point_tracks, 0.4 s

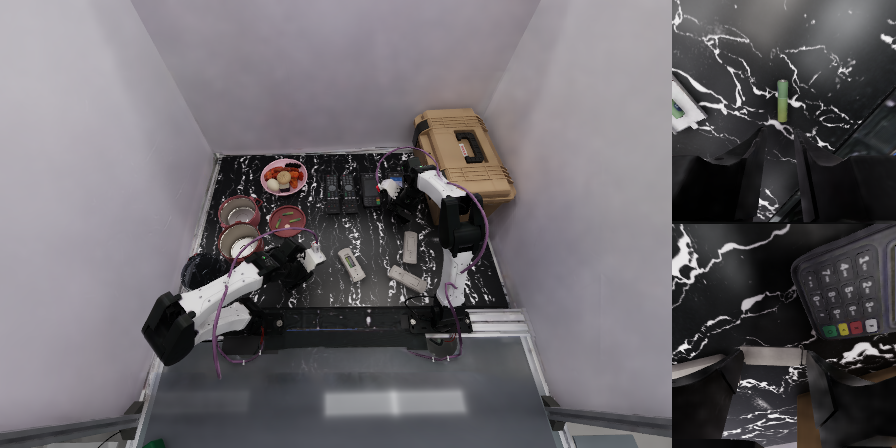R 272 -35 1083, -18 41 89, 45 -77 45, 61. L -135 193 946, 35 27 90, 51 75 -42, 28. Camera 952, 0 -50 -86
0: (419.6, 199.8, 0.976)
1: (402.2, 223.0, 1.065)
2: (409.2, 207.2, 1.101)
10: (277.3, 277.4, 0.838)
11: (299.7, 286.6, 0.936)
12: (293.3, 274.9, 0.956)

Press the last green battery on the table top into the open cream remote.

0: (419.6, 199.8, 0.976)
1: (402.4, 222.4, 1.066)
2: (409.0, 207.7, 1.100)
10: (279.5, 277.0, 0.845)
11: (302.6, 286.1, 0.940)
12: (296.4, 274.4, 0.961)
